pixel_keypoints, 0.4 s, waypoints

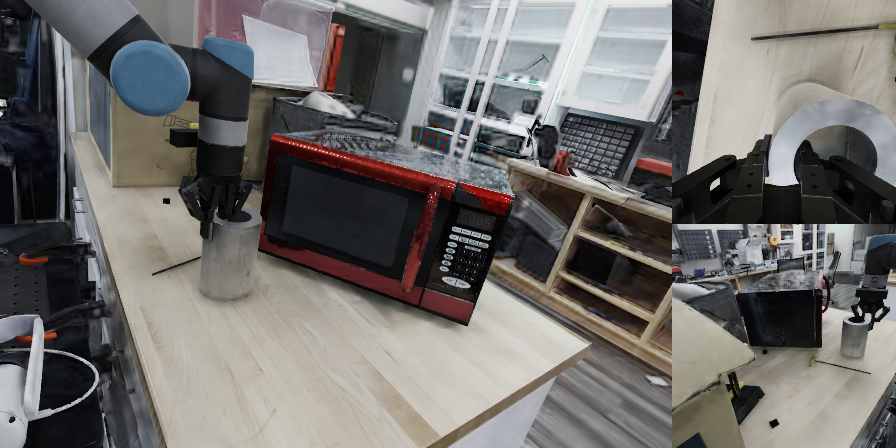R -213 8 684, -19 91 36, 62 -17 76, 20. Camera 439, 19 -91 -37

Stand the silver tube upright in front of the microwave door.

R385405500376506512385502490
